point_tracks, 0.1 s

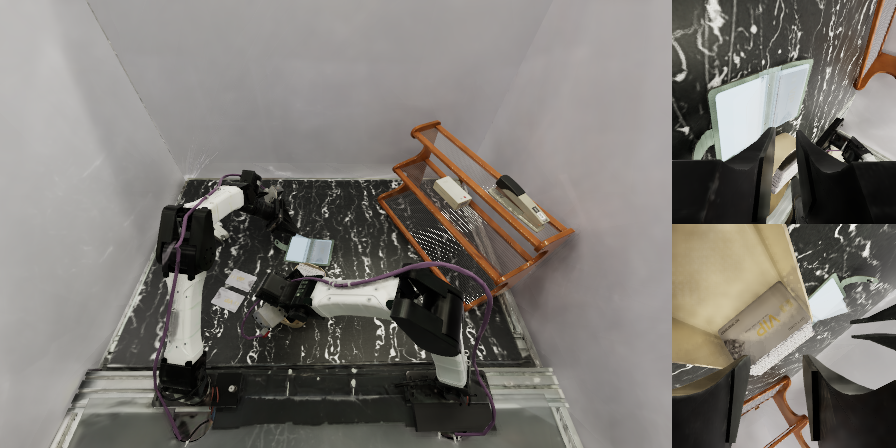R -98 168 802, -23 7 97, -62 -78 -9, 46. L -139 19 928, 75 31 58, 64 -54 -55, 16. Camera 812, 1 -62 -79
0: (307.2, 289.7, 0.685)
1: (308.9, 291.8, 0.805)
2: (294.3, 274.0, 0.799)
10: (260.7, 218.0, 0.858)
11: (296.9, 226.8, 0.918)
12: (290.7, 232.6, 0.938)

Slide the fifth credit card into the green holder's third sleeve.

0: (307.2, 289.7, 0.686)
1: (308.9, 291.7, 0.805)
2: (294.4, 274.1, 0.799)
10: (261.0, 219.2, 0.863)
11: (296.9, 228.2, 0.923)
12: (290.7, 234.0, 0.942)
